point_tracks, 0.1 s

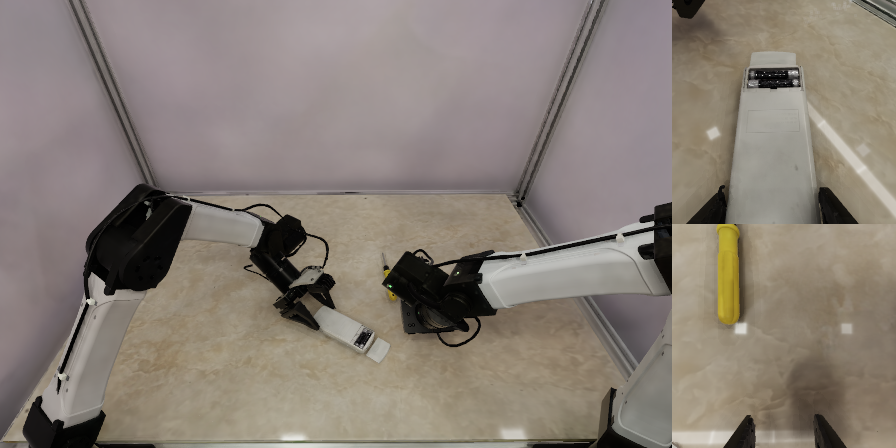R 174 186 706, 3 32 95, 100 -7 -1, 34. L -29 191 739, 68 73 5, -54 55 -64, 53. Camera 644, -1 -77 -64
0: (436.0, 311.5, 0.593)
1: (408.5, 317.1, 0.707)
2: (435.4, 315.2, 0.706)
10: (282.9, 273.5, 0.733)
11: (312.1, 327.2, 0.716)
12: (331.6, 302.6, 0.763)

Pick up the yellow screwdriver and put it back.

0: (426.2, 298.1, 0.595)
1: (396.4, 299.9, 0.711)
2: (423.2, 298.4, 0.713)
10: (283.0, 273.4, 0.733)
11: (317.8, 319.8, 0.729)
12: (326.3, 309.1, 0.750)
